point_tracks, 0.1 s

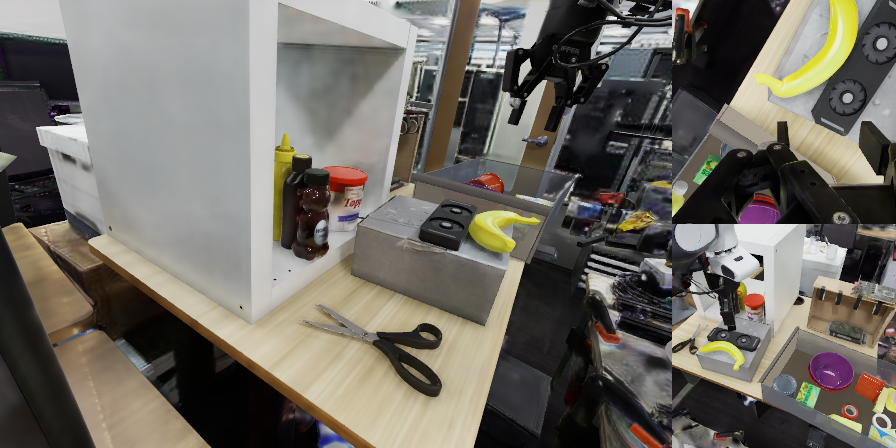R 310 -160 511, -16 91 40, -99 -15 -4, 55. Camera 313, 10 -91 -40
0: (566.4, 35.8, 0.464)
1: (556.0, 126.3, 0.512)
2: (510.0, 118.4, 0.510)

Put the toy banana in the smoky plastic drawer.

0: (573.4, 53.7, 0.455)
1: (559.0, 145.3, 0.499)
2: (507.6, 131.6, 0.522)
